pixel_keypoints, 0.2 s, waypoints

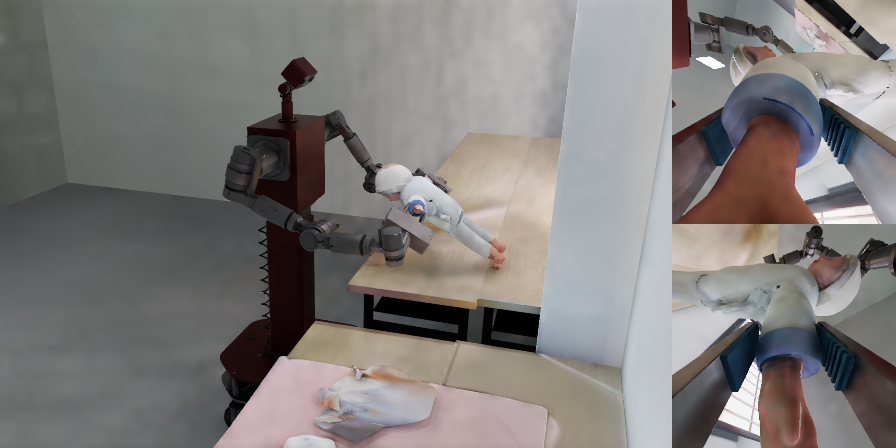R 243 -38 2013, 29 -45 85, -85 -53 0, 47. L 321 -140 2348, -33 10 -94, 77 61 -20, 58. Base. Camera 888, 0 -94 -34

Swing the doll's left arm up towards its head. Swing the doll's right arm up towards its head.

R570511502580489503573483503 L594442502592451504582441501 B500500500
